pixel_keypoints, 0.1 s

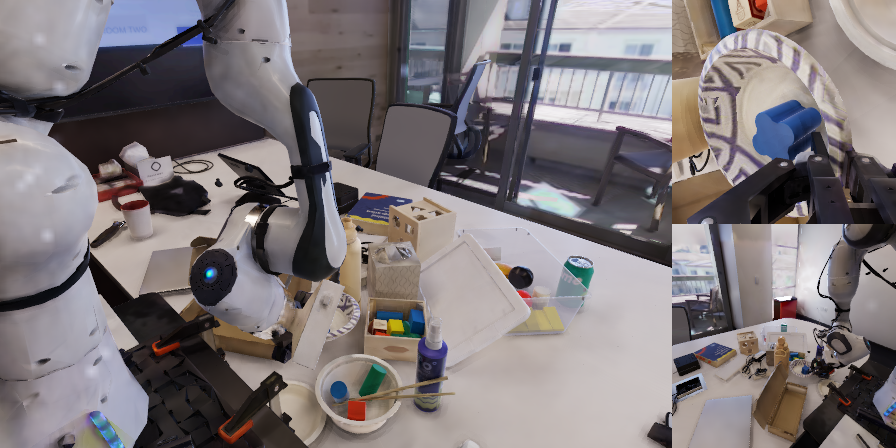R -55 216 792, 30 45 84, -35 87 -34, 13. Camera 638, -2 -89 -45

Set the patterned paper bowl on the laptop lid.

R443623466473633472466662470
